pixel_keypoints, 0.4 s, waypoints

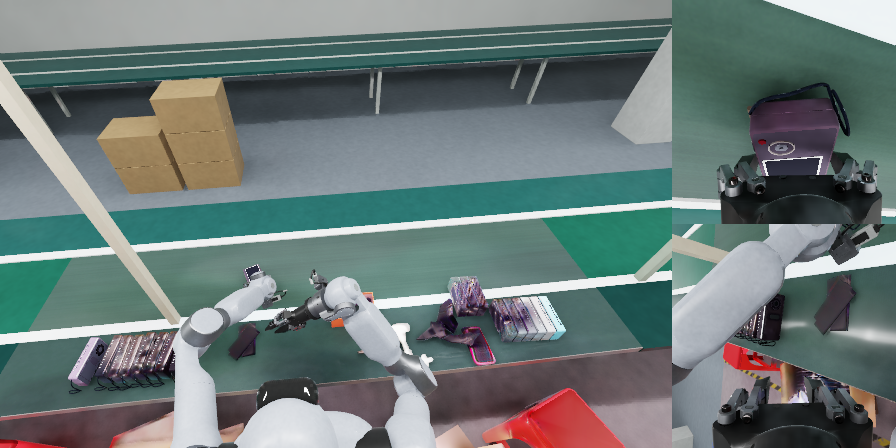R -205 342 1058, -76 49 43, 64 42 64, 40. L -365 264 1510, -31 9 95, -90 30 -32, 78. Camera 1282, -2 -71 -71

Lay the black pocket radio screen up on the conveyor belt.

R463637500429655497445661503 L423590502415589507427583498
